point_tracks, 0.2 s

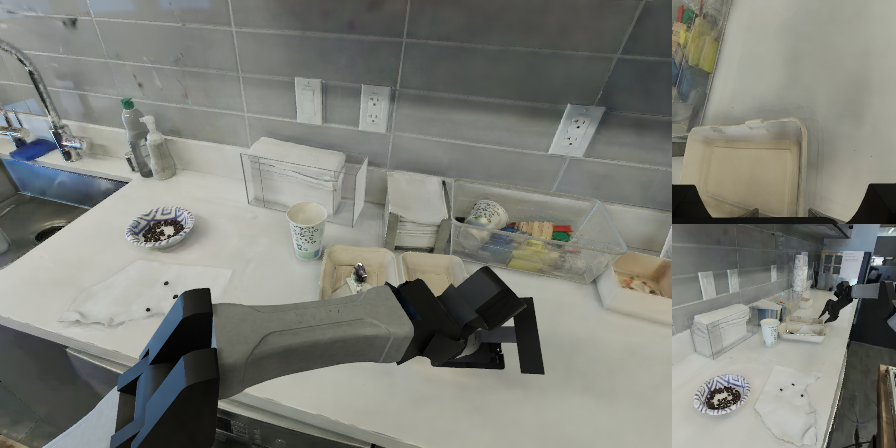R 184 185 594, 50 25 83, 0 96 -29, 43. Camera 564, 2 -79 -62
0: (423.8, 333.8, 0.495)
1: (442.8, 314.4, 0.603)
2: (446.0, 353.1, 0.585)

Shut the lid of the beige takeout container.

0: (421.5, 339.1, 0.504)
1: (440.2, 321.7, 0.613)
2: (442.4, 359.9, 0.593)
